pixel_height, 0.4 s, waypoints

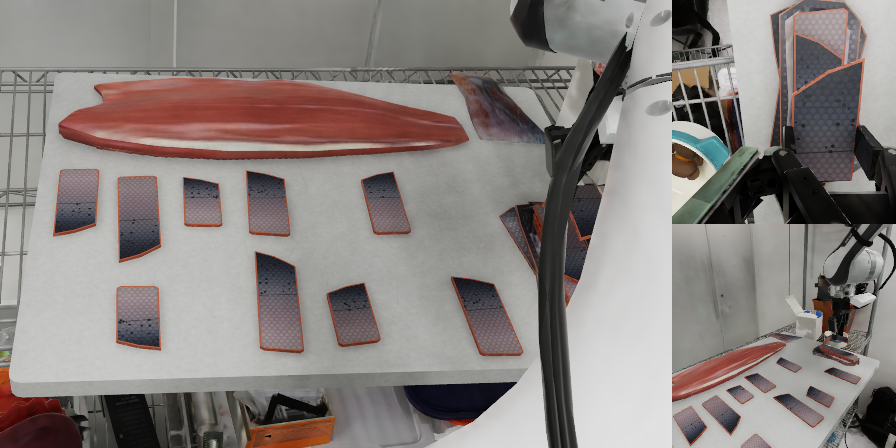R 367 621 818, 3 100 0, -100 3 -9, 47. Camera 744, 8 64 76, 99 -13 0

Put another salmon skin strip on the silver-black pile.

R581230089500499503460
